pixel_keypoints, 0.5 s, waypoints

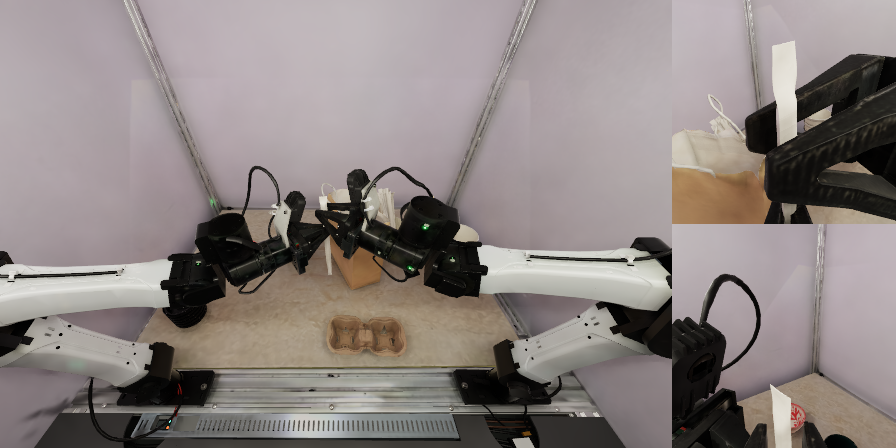R -22 -23 428, -85 -43 32, 52 -55 65, 22. L -22 14 460, 83 -37 41, 55 54 -64, 5. Camera 663, 0 -77 -64

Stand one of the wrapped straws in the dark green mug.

R569528479504491466516472478 L435548514492518524486510514
